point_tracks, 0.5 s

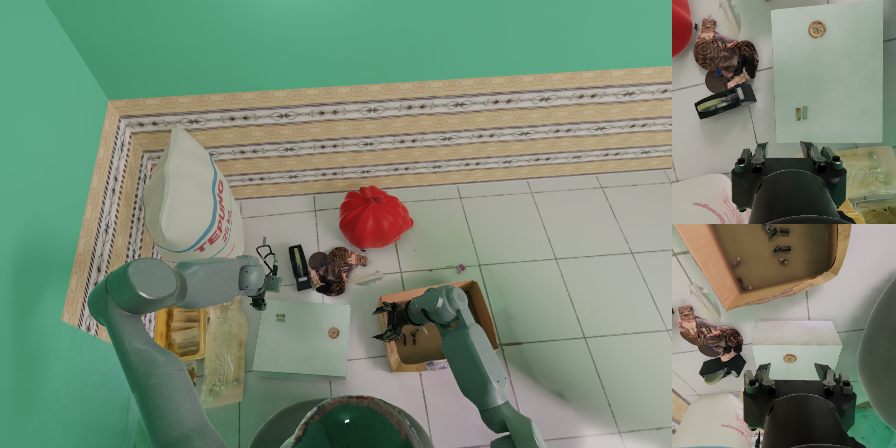R 115 306 1295, -54 36 76, -7 88 -47, 69. L -221 234 1351, 2 36 93, -9 93 -35, 50. Camera 1528, 0 -47 -88
0: (400.1, 317.7, 1.204)
1: (374.5, 311.0, 1.316)
2: (373.6, 340.4, 1.274)
10: (258.6, 290.3, 1.239)
11: (264.0, 309.4, 1.339)
12: (267.2, 287.4, 1.363)

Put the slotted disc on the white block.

0: (400.1, 318.3, 1.204)
1: (374.5, 311.5, 1.316)
2: (373.6, 341.1, 1.274)
10: (257.8, 290.7, 1.239)
11: (263.1, 310.0, 1.339)
12: (266.4, 287.9, 1.364)
